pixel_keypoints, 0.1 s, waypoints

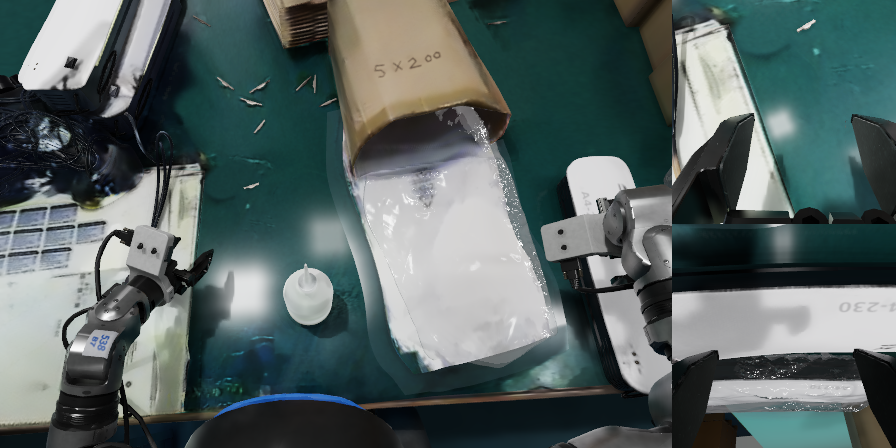R 385 40 568, 38 31 87, -1 -94 34, 77. L -227 38 644, 29 -50 82, 94 31 -15, 55. Camera 678, 0 -38 -92

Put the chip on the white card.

R797503499783591501767496499 L338592520400526523352512517
